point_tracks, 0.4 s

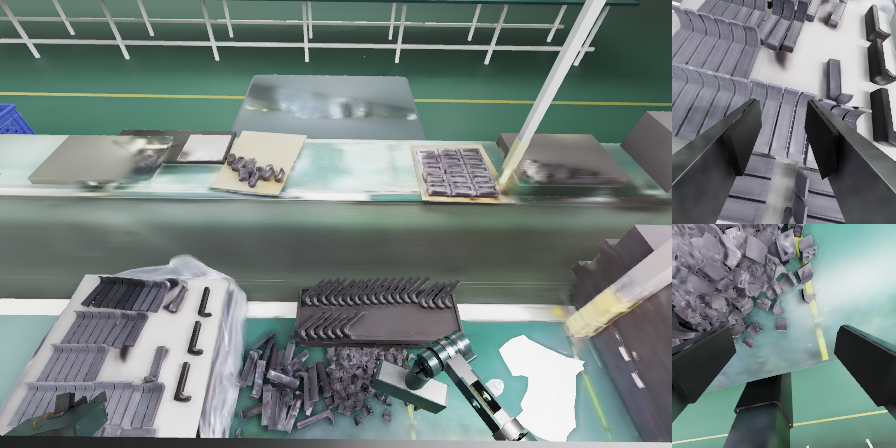R 157 430 791, -3 64 77, 94 29 -20, 80. L -559 406 732, -9 2 100, 98 -20 9, 34. Base. Camera 1003, 1 -66 -75
0: (409.4, 385.8, 0.699)
1: (379.8, 389.9, 0.801)
2: (419.2, 405.9, 0.782)
10: (49.4, 434.7, 0.613)
11: (104.0, 398.5, 0.735)
12: (79.3, 404.3, 0.730)
base: (0.000, 0.000, 0.000)

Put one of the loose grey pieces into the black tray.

0: (406.1, 392.7, 0.690)
1: (378.0, 397.6, 0.792)
2: (418.0, 414.4, 0.768)
10: (49.5, 434.6, 0.613)
11: (104.0, 398.4, 0.735)
12: (79.4, 404.2, 0.730)
